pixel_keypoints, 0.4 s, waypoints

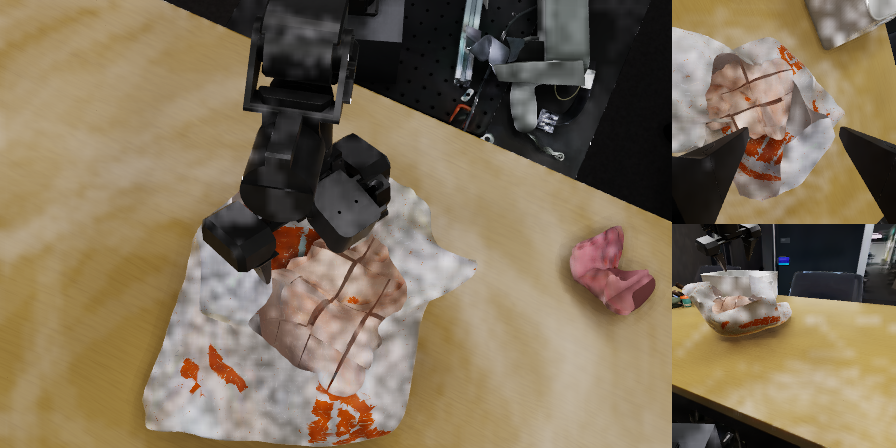R -36 26 827, -3 69 72, -73 48 -49, 86. Camera 1038, 0 -31 -95

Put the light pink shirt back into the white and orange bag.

done
